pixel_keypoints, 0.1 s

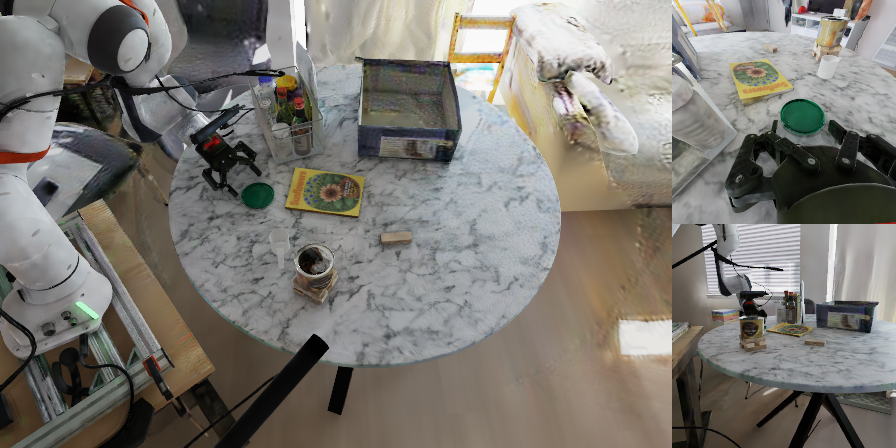R -228 -101 1228, 69 71 11, -60 65 -48, 88. Camera 942, 0 -60 -80

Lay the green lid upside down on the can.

R383396505428429502401462505
